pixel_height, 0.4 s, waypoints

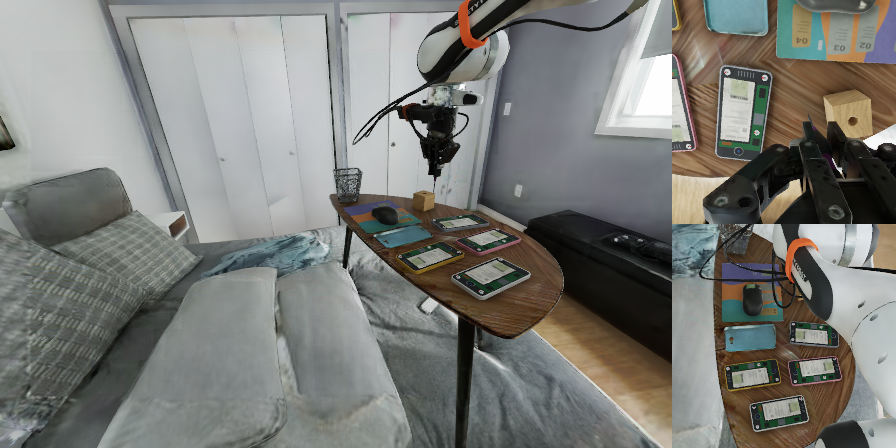R 275 189 728, -2 100 1, -35 -2 94, 18. Camera 327, -2 42 91, 100 5 0

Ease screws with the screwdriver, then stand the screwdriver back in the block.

R427167139497579504482
